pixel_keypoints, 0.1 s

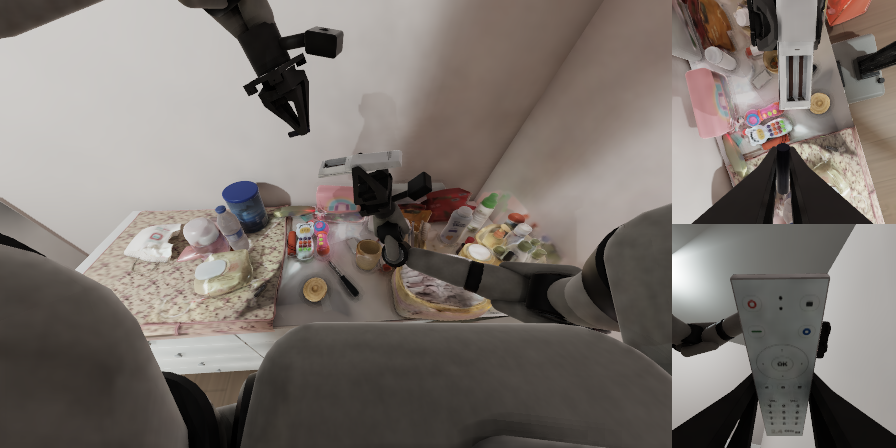R 44 -111 373, -51 -56 -65, 20 -81 55, 37. L -61 -176 357, 36 66 66, -26 75 -61, 9. Base. Camera 604, 1 -70 -72

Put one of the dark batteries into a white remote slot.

R551471506533410542534401491 L447243517480367517484358508 B500500500
